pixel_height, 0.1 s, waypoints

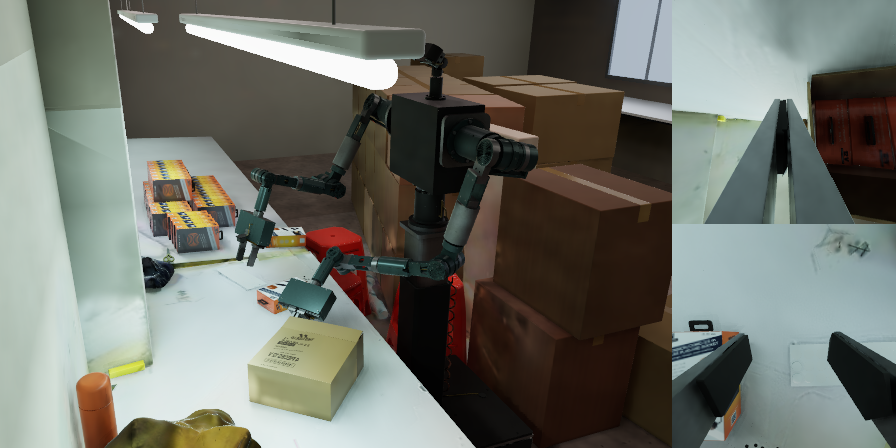R -306 799 1841, -29 93 -24, -65 0 76, 60. L -138 873 1495, -46 57 -68, 83 1 -56, 0. Camera 921, 0 34 94, 100 0 0

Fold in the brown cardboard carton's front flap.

R246260122500499500499 L297338047499499499500
